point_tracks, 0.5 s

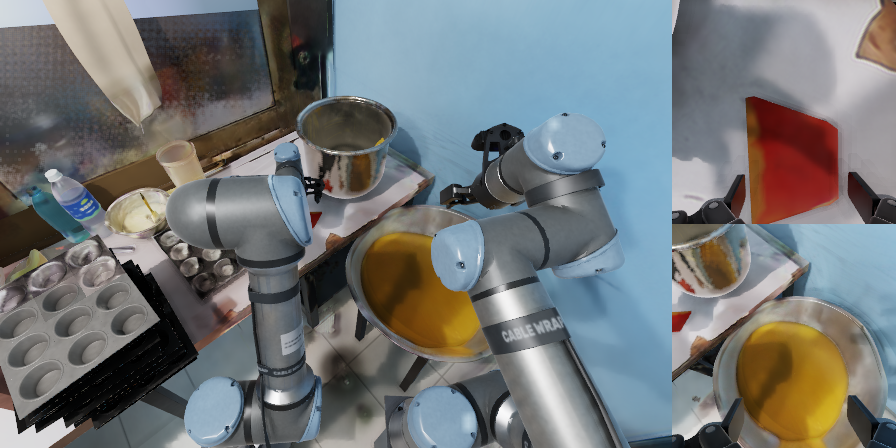R 285 -41 679, 3 18 98, 100 3 -4, 88. L -127 -26 1175, 6 59 80, -2 81 -59, 87. Camera 911, 0 -64 -77
0: (494.5, 188.5, 0.561)
1: (443.5, 204.0, 0.682)
2: (494.4, 205.4, 0.677)
10: (296.8, 195.4, 1.079)
11: (300.6, 228.7, 1.143)
12: (303.0, 205.7, 1.207)

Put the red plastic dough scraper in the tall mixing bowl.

10: (295.9, 196.0, 1.084)
11: (300.2, 229.0, 1.149)
12: (302.6, 206.0, 1.212)
